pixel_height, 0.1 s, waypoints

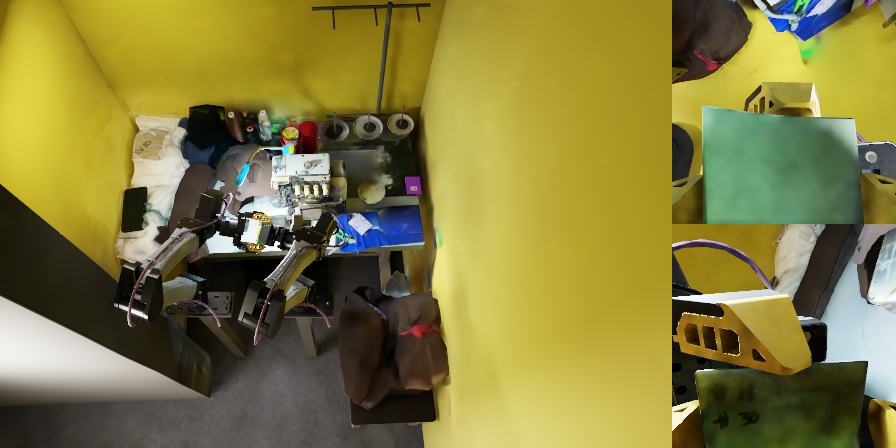R -212 1254 616, -85 23 46, 42 85 34, 75. L -220 1259 611, 94 34 -3, 19 -47 86, 70. Camera 1421, -1 89 45, 100 1 0

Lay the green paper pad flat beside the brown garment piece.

R268231167501500500518 L264233162501499501488
